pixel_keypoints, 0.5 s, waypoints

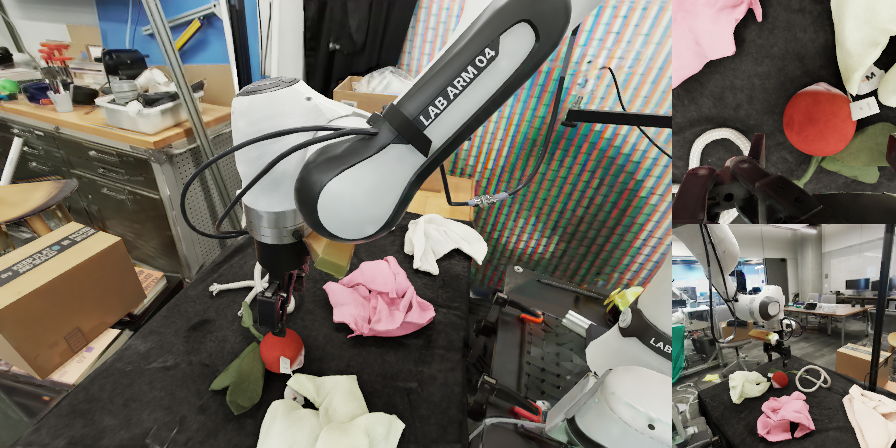R -74 142 527, -3 83 55, -20 54 -82, 84. Camera 540, 4 -82 -56

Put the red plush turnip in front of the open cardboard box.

R438566496454613499432690501
